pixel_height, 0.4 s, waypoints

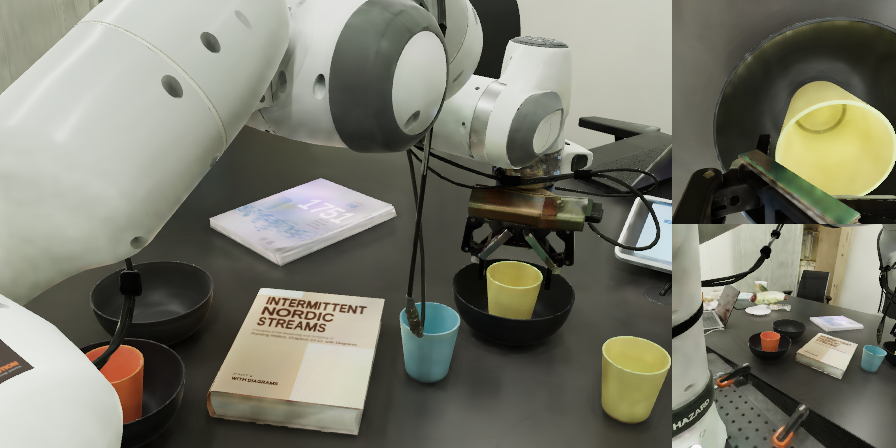R 250 545 942, 3 100 7, -96 1 29, 87. Camera 621, 0 43 90, 100 0 0

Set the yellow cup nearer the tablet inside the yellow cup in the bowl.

R522265109500500500501
